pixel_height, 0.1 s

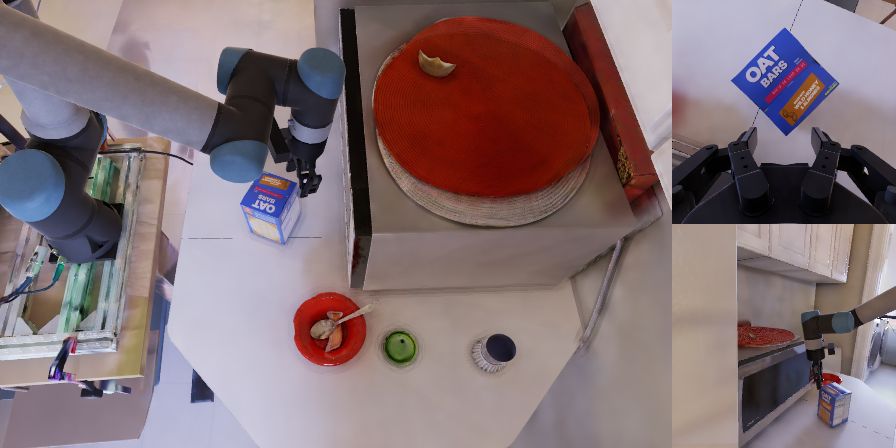R -77 770 487, -21 97 -9, -39 0 92, 61. Camera 925, 1 90 44, 100 -1 0

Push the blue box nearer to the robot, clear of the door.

R297184139500500500500
